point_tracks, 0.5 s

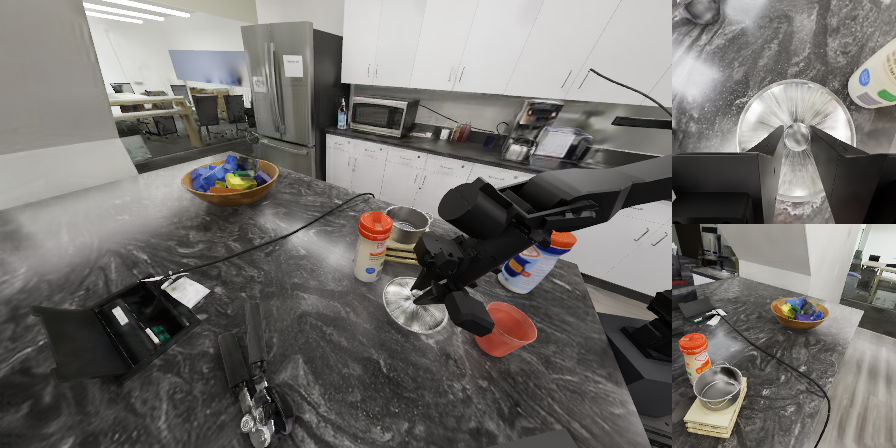R 154 134 391, -52 68 52, 7 -57 82, 18. Camera 428, 4 -81 -58
0: (474.1, 257.6, 0.329)
1: (421.1, 304.6, 0.375)
2: (416.0, 287.3, 0.407)

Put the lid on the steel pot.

0: (499.2, 203.2, 0.355)
1: (442.3, 246.2, 0.418)
2: (440.9, 240.2, 0.434)
